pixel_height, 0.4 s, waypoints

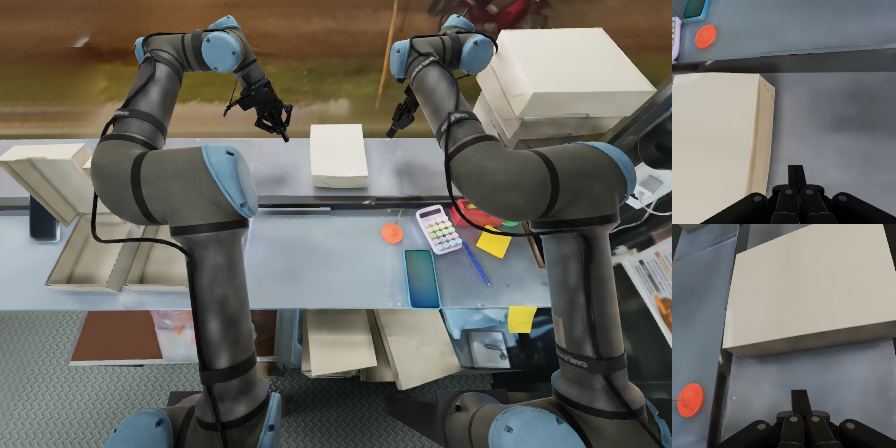R 165 633 684, -49 80 -34, -3 37 93, 0. L -162 636 673, 39 86 -34, -92 35 -16, 0. Camera 737, -1 87 49, 100 1 0

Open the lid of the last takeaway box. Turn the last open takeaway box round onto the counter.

R384149042500500500501 L294152042500500500500
